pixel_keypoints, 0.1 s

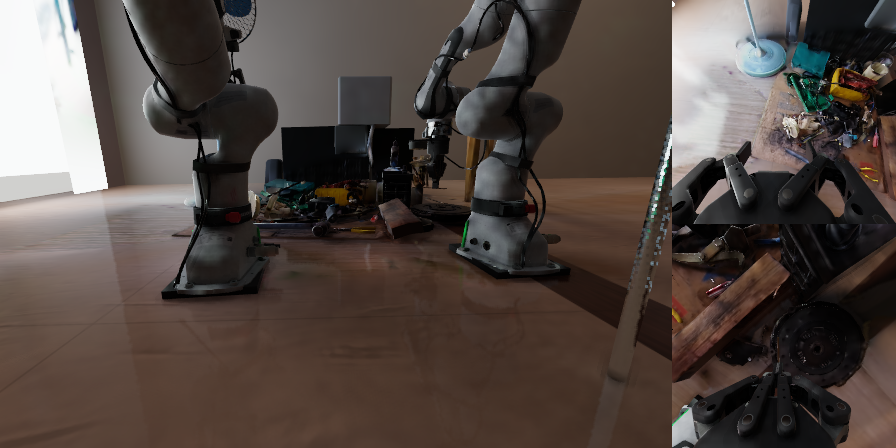R 375 -145 1093, 1 97 22, 66 -18 73, 3. L -355 -374 917, -6 72 69, 99 -4 13, 90. Camera 245, 0 -97 -23

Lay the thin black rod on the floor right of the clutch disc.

R614392496611441500612440492
